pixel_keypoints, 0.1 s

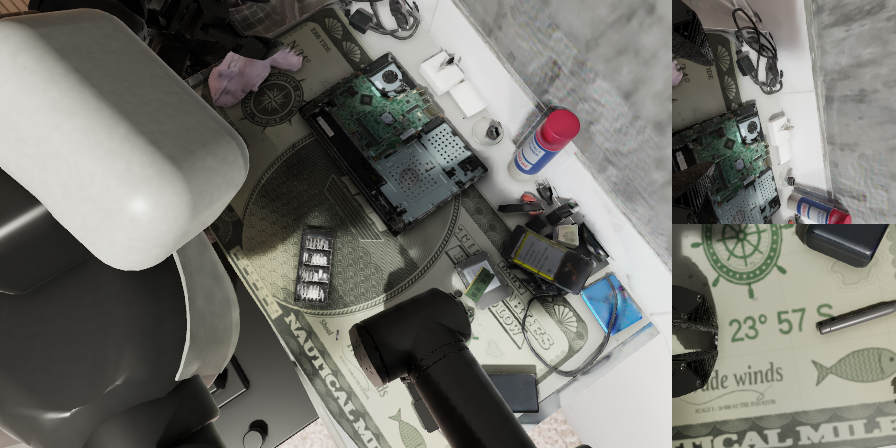R 91 231 919, -1 29 96, -90 41 -13, 19. L -98 -349 867, 78 -7 62, 30 91 -27, 92. Camera 964, 0 -28 -96

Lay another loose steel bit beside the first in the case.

R554671485555673486538682488
